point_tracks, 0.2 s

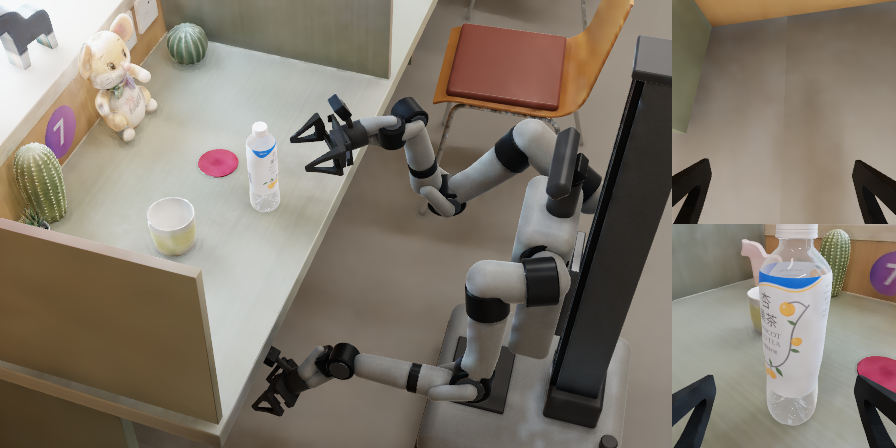R -68 -146 2005, -93 33 -18, -37 -68 64, 89. L -167 393 2270, -75 37 55, 30 -55 78, 89. Base. Camera 1492, 0 -68 -73
0: (356.8, 134.4, 2.026)
1: (312.2, 170.0, 1.970)
2: (293.9, 136.3, 2.040)
10: (301.9, 378.5, 2.204)
11: (272.3, 377.3, 2.312)
12: (255.6, 409.5, 2.227)
base: (0.000, 0.000, 0.000)

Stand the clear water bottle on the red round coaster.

0: (342.8, 134.9, 2.017)
1: (296.7, 171.0, 1.965)
2: (280.1, 136.9, 2.035)
10: (301.9, 378.5, 2.204)
11: (272.2, 377.3, 2.312)
12: (255.6, 409.5, 2.227)
